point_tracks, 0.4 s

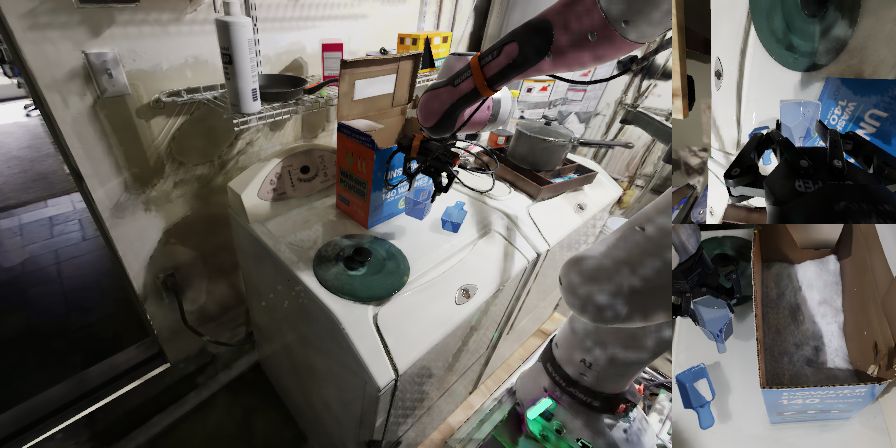R 231 -80 879, -8 76 64, -79 -45 43, 64. Camera 564, 2 -82 -58
0: (434.1, 154.1, 0.802)
1: (436.1, 200.8, 0.861)
2: (408.1, 188.1, 0.896)

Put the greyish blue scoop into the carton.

0: (441.7, 125.7, 0.768)
1: (436.0, 172.9, 0.837)
2: (420.0, 167.3, 0.852)
